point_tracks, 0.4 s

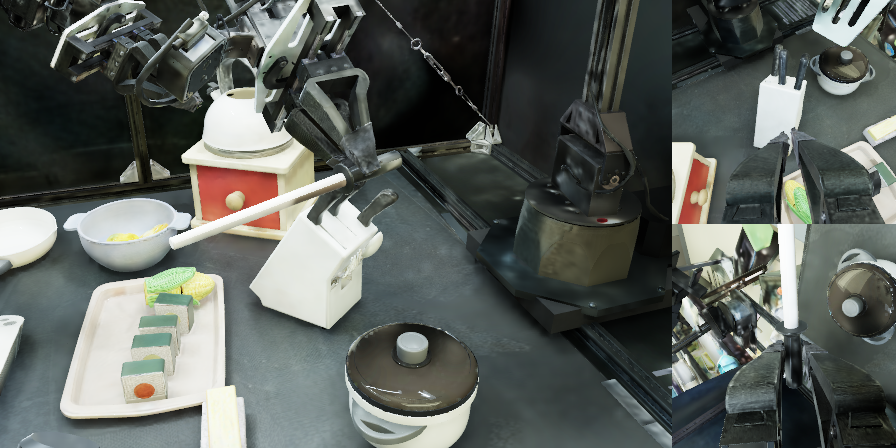R 18 -44 489, 41 88 -25, -32 40 86, 13. L -146 -124 638, 83 55 9, -21 46 -87, 0. Camera 435, 0 -88 -48
0: (298.2, 39.9, 0.519)
1: (367.8, 155.4, 0.475)
2: (352.4, 176.1, 0.503)
10: (85.0, 31.5, 0.627)
11: (185.2, 103.2, 0.629)
12: (193.3, 97.4, 0.647)

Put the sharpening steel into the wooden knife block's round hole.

0: (333.8, 6.3, 0.550)
1: (382.2, 104.5, 0.488)
2: (380.3, 120.6, 0.506)
10: (85.0, 31.7, 0.628)
11: (185.2, 103.4, 0.629)
12: (193.3, 97.6, 0.647)
